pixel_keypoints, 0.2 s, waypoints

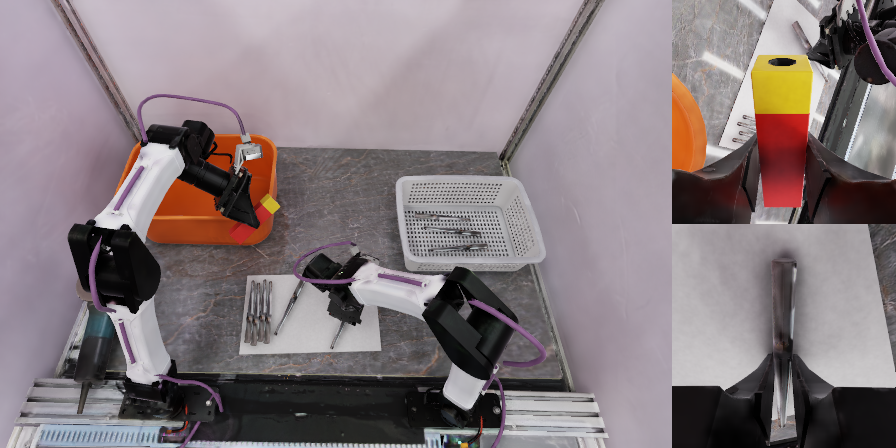R 24 221 922, 10 28 95, 92 33 -19, 13. L -180 -13 837, 79 41 45, 35 30 -89, 32. Camera 913, 1 -55 -84

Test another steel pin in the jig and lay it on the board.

R504632505504633504511638506 L367455501419493519418489485
